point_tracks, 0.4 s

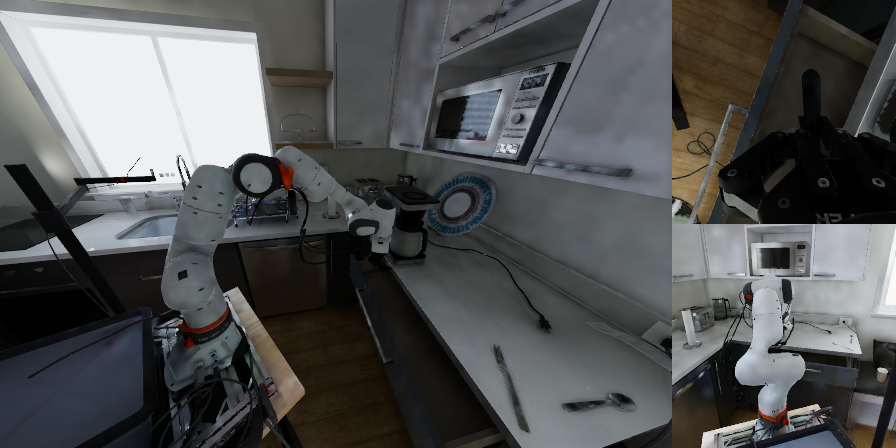R 192 183 896, 5 74 67, 83 -40 38, 20. Camera 619, 0 -89 -45
0: (378.8, 245.7, 0.816)
1: (373.1, 264.5, 0.889)
2: (379.4, 260.5, 0.904)

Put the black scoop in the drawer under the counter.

0: (383.2, 264.0, 0.831)
1: (378.8, 280.0, 0.907)
2: (381.9, 277.8, 0.915)
